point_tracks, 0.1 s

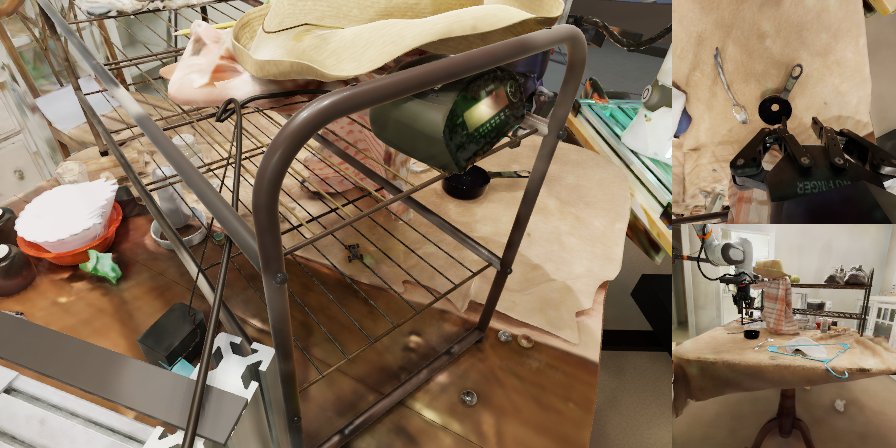R 285 -150 733, -1 81 59, 49 52 -70, 45. Camera 496, 0 -77 -64
0: (521.9, 63.5, 0.662)
1: (489.2, 129.1, 0.755)
2: (518.3, 143.4, 0.710)

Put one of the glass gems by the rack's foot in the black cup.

0: (534.9, 86.7, 0.646)
1: (497.3, 148.5, 0.743)
2: (522.8, 167.1, 0.695)
